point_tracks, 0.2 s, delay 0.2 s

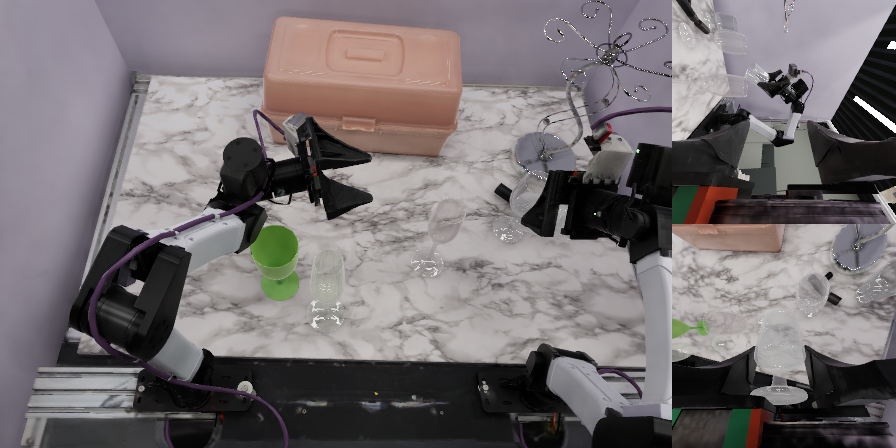R 349 -12 819, -27 -25 93, 96 1 28, 68. L 42 -75 788, 97 -23 8, -8 -60 -79, 91. Camera 936, 3 -49 -87
0: (604.4, 236.8, 0.707)
1: (525.2, 216.3, 0.806)
2: (570.1, 216.9, 0.831)
10: (288.7, 193.9, 0.778)
11: (361.3, 151.3, 0.744)
12: (363.9, 199.0, 0.832)

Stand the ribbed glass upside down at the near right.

0: (626.5, 245.3, 0.749)
1: (570.0, 253.6, 0.866)
2: (596.5, 253.4, 0.868)
10: (288.8, 193.8, 0.778)
11: (361.4, 151.2, 0.744)
12: (364.0, 199.0, 0.832)
